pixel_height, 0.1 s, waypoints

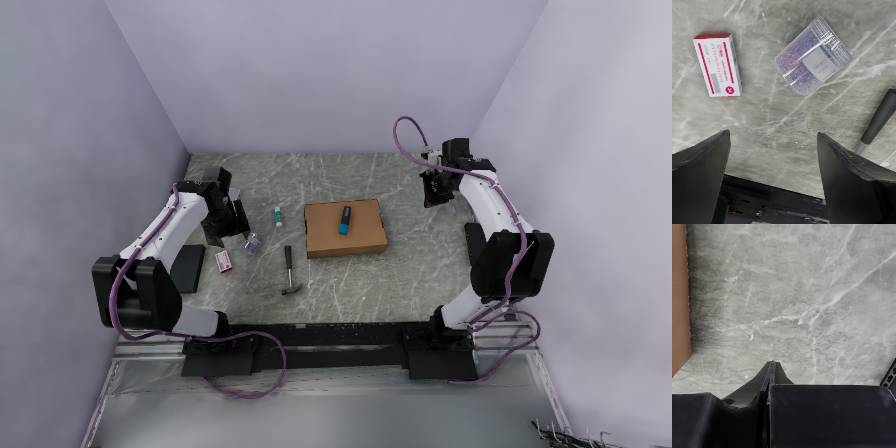R 298 694 500, -11 89 45, 97 1 23, 0. L -289 729 384, -9 97 22, 92 0 39, 66. Camera 855, 2 86 52, 100 -2 0

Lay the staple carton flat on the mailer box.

R427203161500501500500 L220243129502504499501
